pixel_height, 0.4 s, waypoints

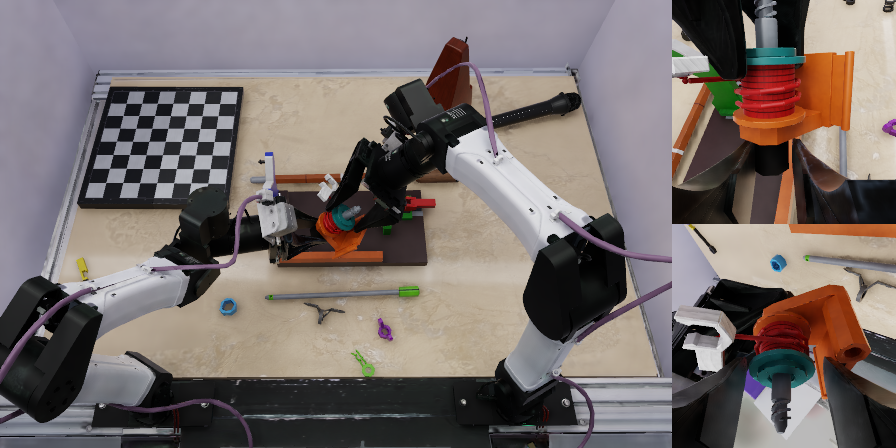R 11 754 427, -65 76 -1, 73 61 -31, 57. L -37 796 419, 97 12 23, 20 18 -96, 25. Camera 957, -1 88 48, 100 1 0

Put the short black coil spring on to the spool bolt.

R361197253499500500501 L319231157498500502488
